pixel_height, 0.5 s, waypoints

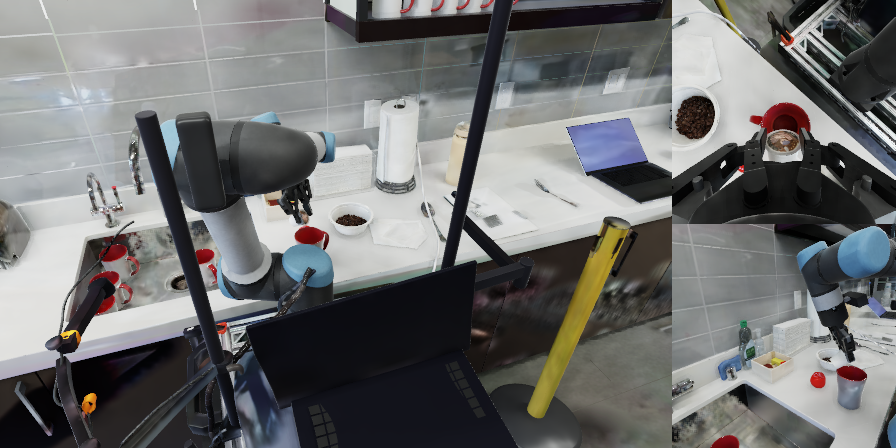R -98 706 1033, 33 93 -18, -47 0 -88, 41. Camera 885, 0 58 81, 100 0 0

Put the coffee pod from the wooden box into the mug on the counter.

R307220165493501485460
